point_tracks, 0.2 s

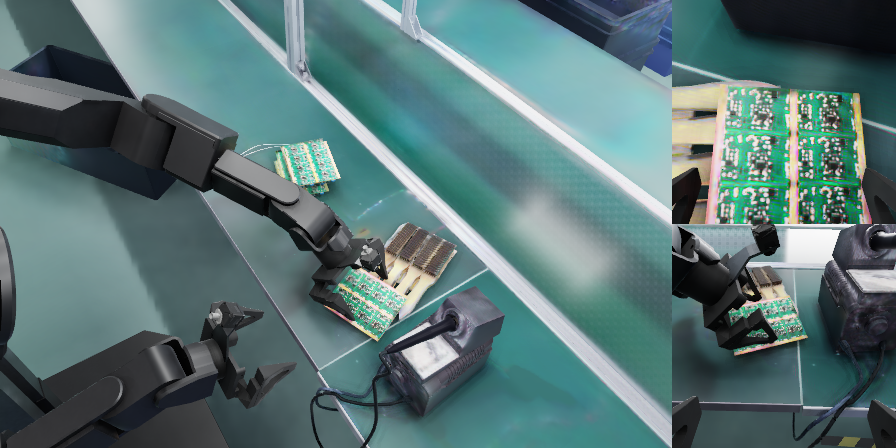R -96 175 820, 79 -14 60, 54 63 -56, 99. L 54 127 985, 56 75 36, -61 66 -44, 99. Camera 863, 0 -65 -76
0: (196.4, 364.8, 0.748)
1: (253.8, 312.1, 0.853)
2: (291.7, 372.2, 0.787)
10: (328.5, 245.4, 0.942)
11: (346.4, 319.1, 0.959)
12: (385.1, 271.3, 1.011)

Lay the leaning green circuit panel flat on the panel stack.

0: (196.4, 364.8, 0.748)
1: (253.7, 312.1, 0.853)
2: (291.7, 372.1, 0.787)
10: (326.1, 252.5, 0.940)
11: (343.4, 326.5, 0.956)
12: (382.8, 278.6, 1.009)
